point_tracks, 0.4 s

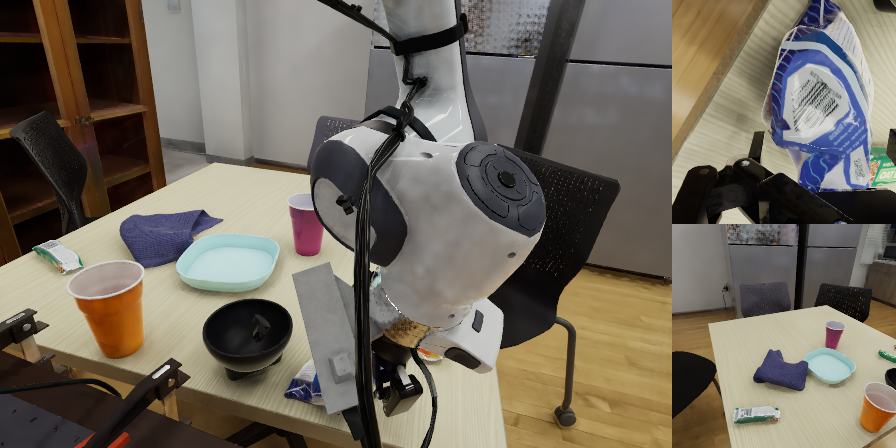R 35 183 507, -21 62 76, -30 -78 55, 88. Camera 421, 5 -90 -43
0: (391.7, 325.3, 0.416)
1: (377.3, 405.8, 0.477)
2: (349.2, 325.5, 0.537)

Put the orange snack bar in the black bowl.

0: (389.9, 324.5, 0.414)
1: (375.4, 405.4, 0.476)
2: (347.6, 325.0, 0.535)
